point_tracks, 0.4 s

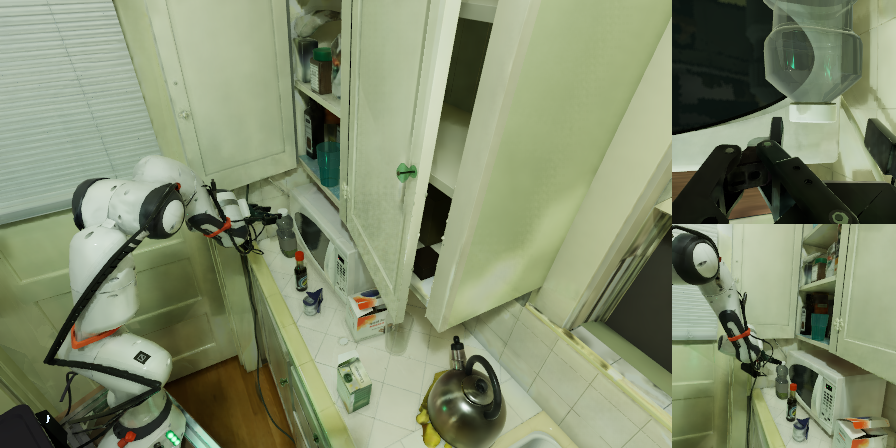R -236 -43 1389, 65 -10 76, -71 -42 56, 64. Camera 1006, 1 -81 -59
0: (248.1, 215.1, 1.298)
1: (281.1, 217.2, 1.366)
2: (267.5, 208.3, 1.413)

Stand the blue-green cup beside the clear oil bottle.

0: (246.6, 203.2, 1.230)
1: (284.7, 208.4, 1.275)
2: (269.0, 196.3, 1.345)
